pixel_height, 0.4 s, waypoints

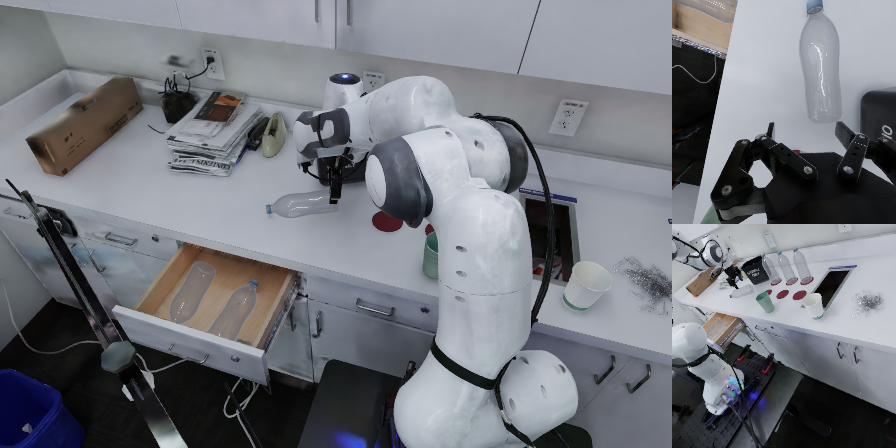R -9 771 909, -9 99 7, -4 -7 100, 87. Camera 893, 0 70 71, 100 0 0

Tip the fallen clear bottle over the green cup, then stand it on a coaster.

R296190110515485483501
